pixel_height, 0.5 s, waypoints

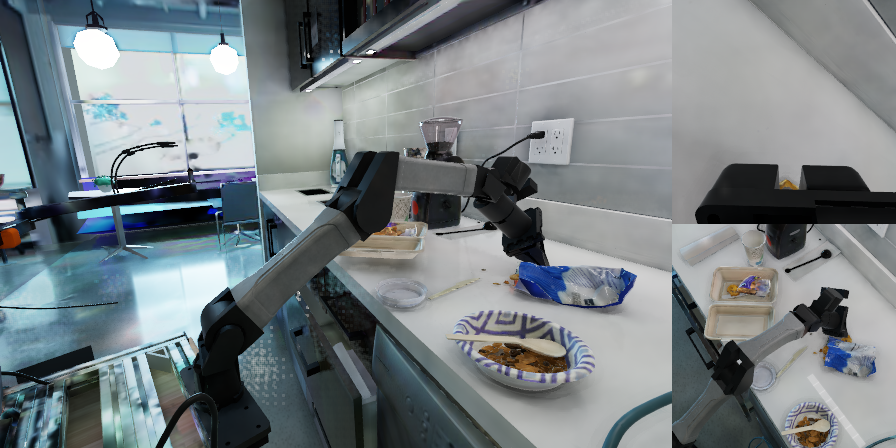R 418 266 642, 74 66 10, 55 -53 -64, 0. Camera 283, -1 23 97, 100 4 0

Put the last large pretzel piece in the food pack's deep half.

R531266012499494501500
